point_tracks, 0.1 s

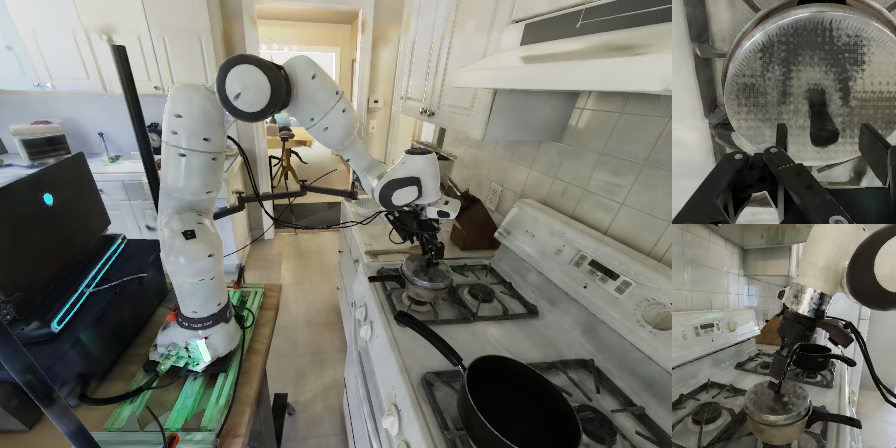R 291 105 841, 26 83 50, -20 -46 87, 56. Camera 614, 3 -88 -47
0: (426.6, 225.9, 0.782)
1: (436.8, 265.2, 0.809)
2: (424.4, 251.2, 0.874)

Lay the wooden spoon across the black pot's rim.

0: (426.6, 225.0, 0.781)
1: (436.6, 264.6, 0.807)
2: (424.0, 250.4, 0.874)
